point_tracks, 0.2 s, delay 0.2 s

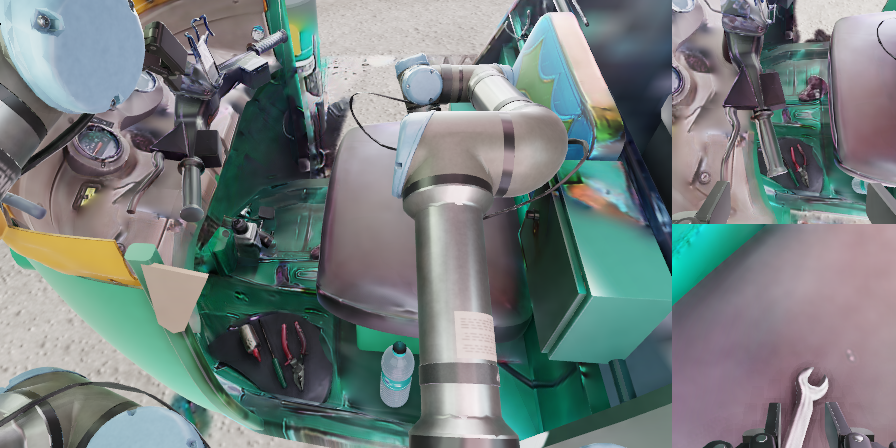R 270 -83 1157, 32 91 27, -86 40 -32, 33. L -238 -173 582, 8 21 97, 100 5 -9, 87. Camera 840, -5 -67 -74
0: (433.2, 143.3, 1.125)
1: (454.7, 186.0, 1.165)
2: (437.8, 194.1, 1.148)
10: (84.8, 22.5, 0.465)
11: (184.9, 84.6, 0.577)
12: (101.2, 82.8, 0.586)

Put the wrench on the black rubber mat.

0: (433.7, 143.6, 1.123)
1: (455.2, 186.4, 1.164)
2: (438.4, 194.5, 1.147)
10: (84.8, 22.5, 0.465)
11: (184.9, 84.6, 0.577)
12: (101.1, 82.8, 0.586)
